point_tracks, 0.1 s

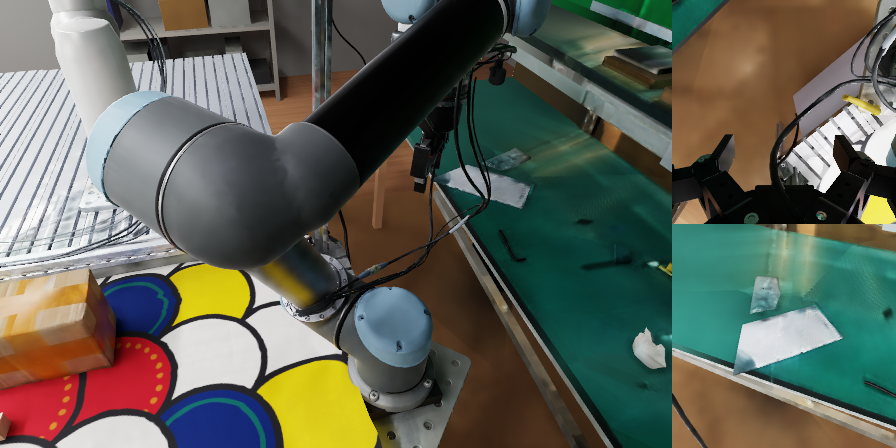R 172 -85 831, 0 77 63, -45 57 -69, 88. Camera 718, 0 -77 -63
0: (436.2, 120.7, 0.756)
1: (435.2, 165.7, 0.869)
2: (417.8, 194.1, 0.794)

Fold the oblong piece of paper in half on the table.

0: (467.2, 113.7, 0.839)
1: (463.6, 155.9, 0.952)
2: (448.2, 180.3, 0.878)
